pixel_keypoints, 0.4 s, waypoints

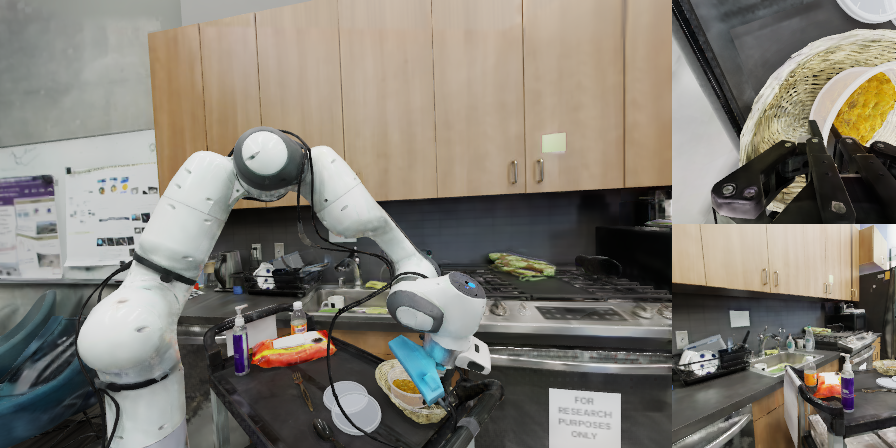R 215 417 659, -9 90 43, -38 -43 82, 11. Camera 495, -5 -100 -4

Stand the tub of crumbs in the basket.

R600708500594771491583745508
